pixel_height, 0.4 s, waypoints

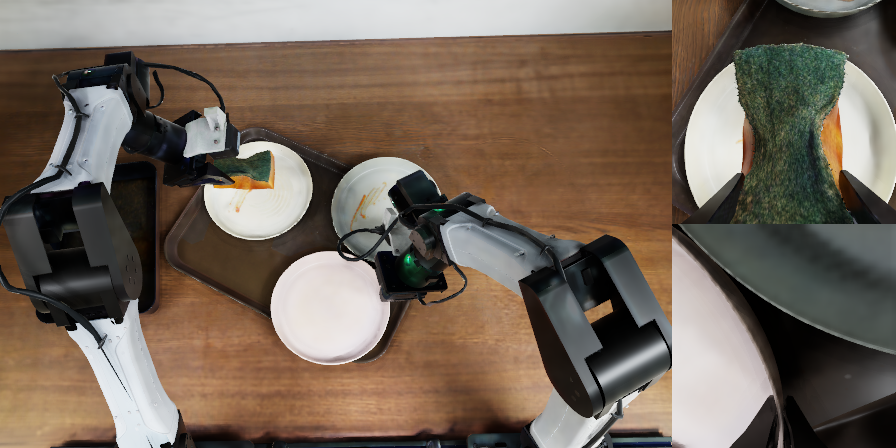R 60 865 232, -36 92 -16, 91 38 16, 4. L -188 777 413, 63 77 4, 2 3 -100, 44. Camera 890, -2 93 38, 100 2 0

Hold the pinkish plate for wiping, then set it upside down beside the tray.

R386295025500500500497 L227168104498499495496
